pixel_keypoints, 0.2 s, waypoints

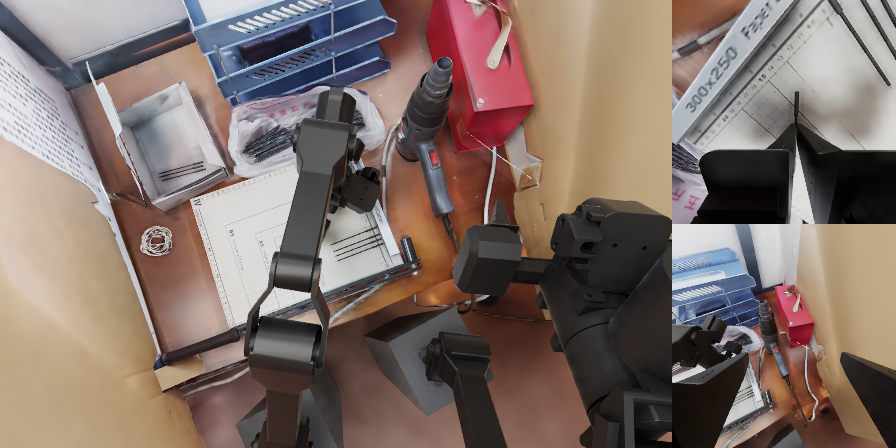R 202 -8 417, 7 -66 75, 100 9 -1, 86. L -16 -47 786, -1 23 97, -40 89 -22, 0. Camera 809, 0 -23 -97

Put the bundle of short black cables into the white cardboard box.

R761639497657481500767494500 L489422465488466470492450470
